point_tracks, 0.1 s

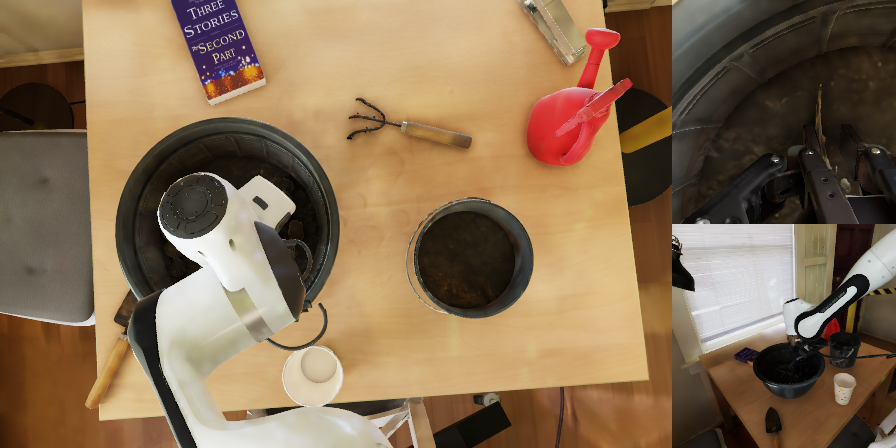R -119 69 873, 5 26 96, -99 10 3, 22. Camera 947, -4 -8 -100
0: (241.5, 252.2, 0.757)
1: (272.0, 267.5, 0.872)
2: (244.7, 270.2, 0.873)

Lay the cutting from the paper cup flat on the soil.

0: (241.7, 253.6, 0.755)
1: (272.2, 268.5, 0.870)
2: (245.4, 271.2, 0.872)
